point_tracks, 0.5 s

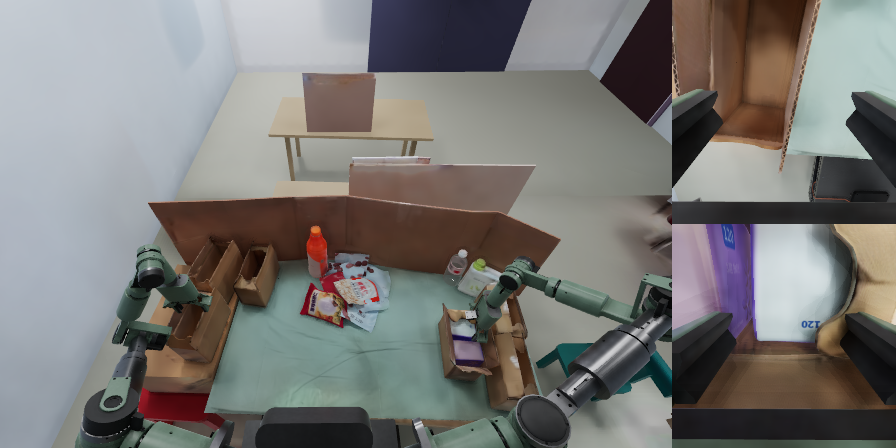R 503 384 1140, 0 67 75, 9 -74 66, 68. L -485 294 1060, 1 66 76, 100 -4 2, 75. Camera 1254, -1 -67 -75
0: (484.2, 313.9, 1.050)
1: (475.1, 340.4, 1.110)
2: (470.3, 317.2, 1.169)
10: (180.6, 293.0, 0.969)
11: (208.3, 309.4, 1.061)
12: (180.2, 310.7, 1.059)

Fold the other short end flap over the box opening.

0: (485.1, 315.2, 1.041)
1: (476.0, 342.2, 1.100)
2: (471.1, 318.2, 1.160)
10: (181.1, 293.3, 0.969)
11: (208.8, 309.7, 1.061)
12: (180.6, 311.0, 1.059)
